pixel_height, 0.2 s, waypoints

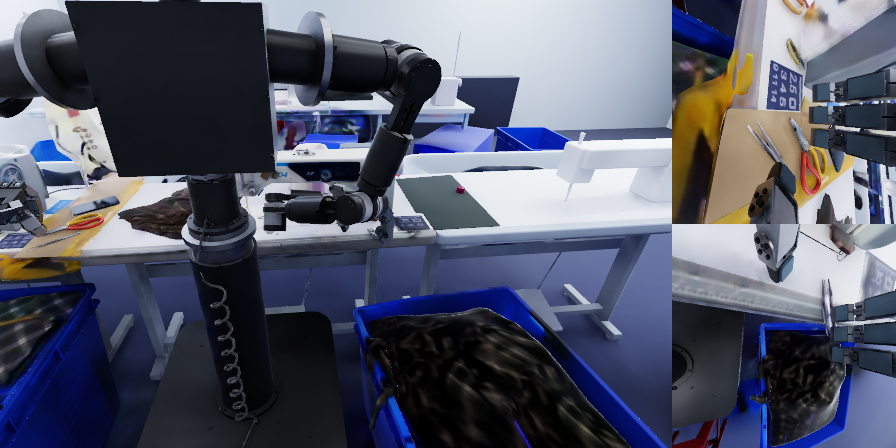R 71 602 1022, -9 99 -3, -88 -7 47, 86, tips -111 -50 140, -139 -147 132, -115 -169 132, -89 -187 130. L -915 558 971, 0 97 24, -74 -16 66, 48, tips -111 63 133, -113 118 134, -88 136 133, -66 157 126. Camera 621, 0 49 87, 100 0 0

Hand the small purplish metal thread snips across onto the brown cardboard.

R358231019499500500499t500500500i500500500m500500500r500500500 L038227061500500500499t500500500
